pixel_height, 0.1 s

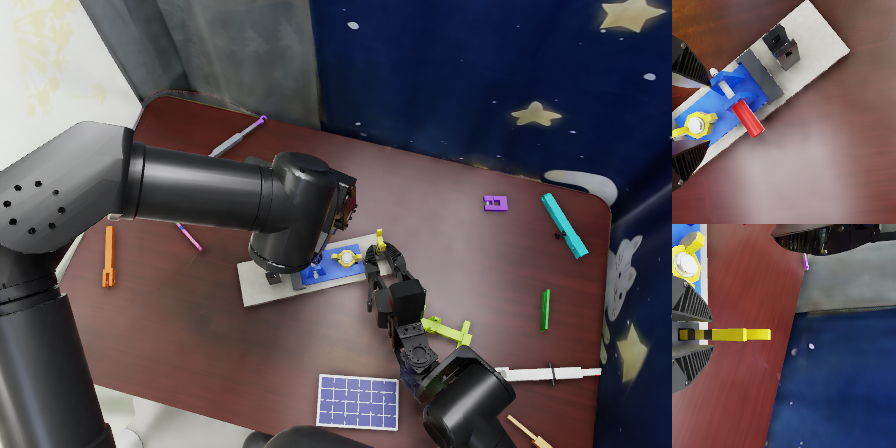R 80 921 297, -22 35 91, 97 0 23, 19. L -24 857 295, 1 100 0, 43 0 90, 45. Camera 969, 0 93 36, 100 0 0

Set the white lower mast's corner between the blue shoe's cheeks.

R380251053501500501502 L322242112500500500501
